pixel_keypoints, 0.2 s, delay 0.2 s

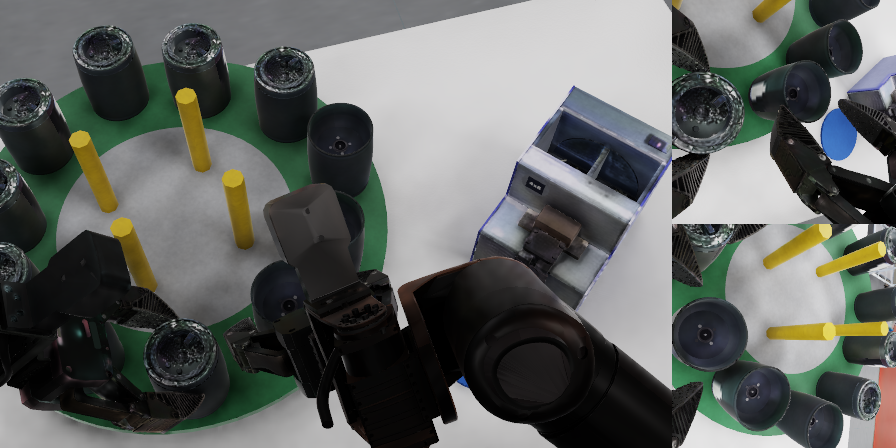R -41 74 789, -28 -12 95, 90 -37 22, 83. L -135 128 788, 60 20 77, 34 81 -47, 69. Camera 838, 0 -50 -87

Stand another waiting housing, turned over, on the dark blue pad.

R546674454439659453548597464 L240676463370735464347644458
